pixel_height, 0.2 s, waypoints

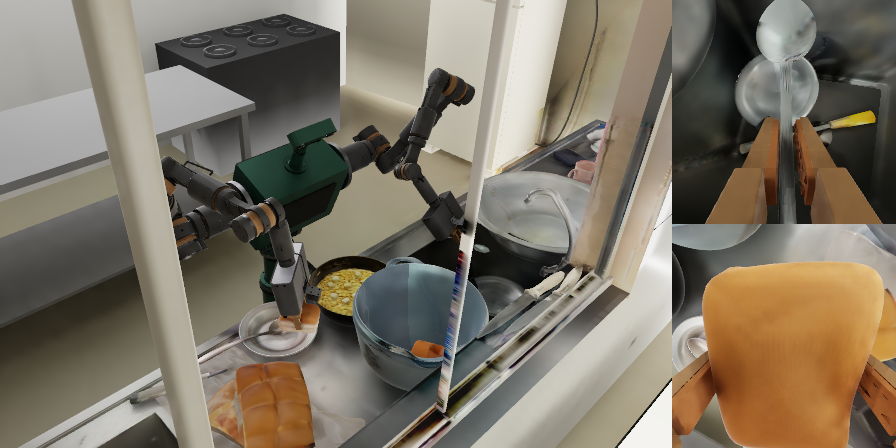R -79 912 975, 16 99 -2, -12 0 -99, 59. L 394 1097 1506, 58 78 -22, -53 16 -83, 8. Base. Head 0 50. Camera 1188, 0 56 83, 100 0 0

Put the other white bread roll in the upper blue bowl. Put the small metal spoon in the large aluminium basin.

R301314276500500500498 L463228142500506500492 B500500500
